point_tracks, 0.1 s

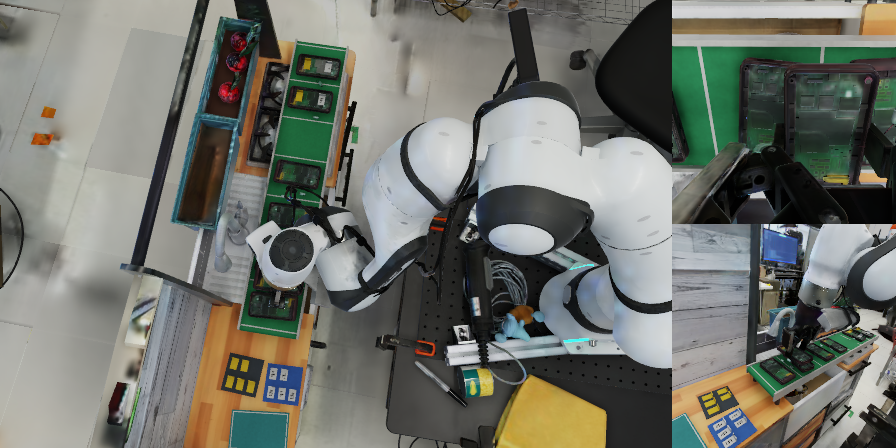R -122 122 1172, -15 23 96, -15 96 -25, 59. Camera 1291, 0 -25 -97
0: (283.4, 271.3, 1.057)
1: (283.7, 262.0, 1.182)
2: (277.5, 297.3, 1.162)

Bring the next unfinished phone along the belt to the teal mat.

0: (277.2, 312.1, 1.032)
1: (275.2, 306.6, 1.152)
2: (272.2, 324.6, 1.143)
